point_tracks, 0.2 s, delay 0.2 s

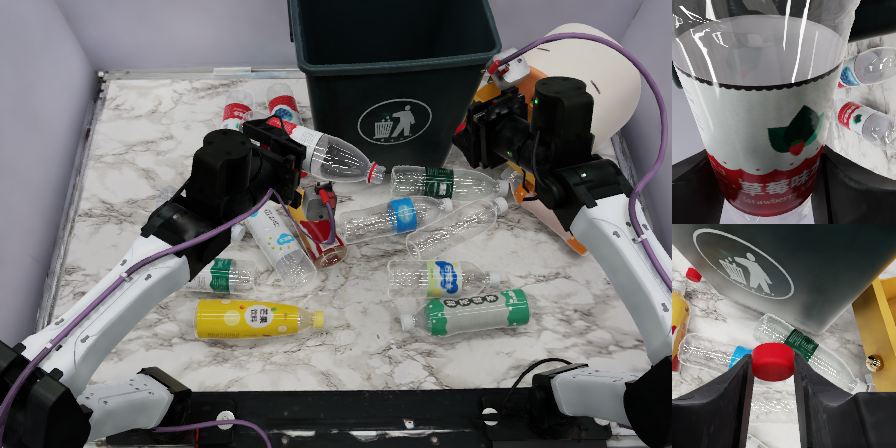R 203 -140 870, -46 -49 74, 87 -43 26, 30. L -89 -129 854, 51 -53 68, -13 73 67, 52. Camera 974, 0 -48 -87
0: (523.4, 165.3, 0.782)
1: (455.0, 139.1, 0.864)
2: (481.0, 126.6, 0.876)
10: (226.1, 176.0, 0.773)
11: (275.8, 157.9, 0.879)
12: (278.7, 117.8, 0.830)

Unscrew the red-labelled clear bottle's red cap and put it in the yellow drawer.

0: (547.3, 136.7, 0.800)
1: (513.9, 120.4, 0.913)
2: (533.2, 126.7, 0.915)
10: (226.1, 176.0, 0.773)
11: (276.1, 154.0, 0.874)
12: (278.4, 122.1, 0.835)
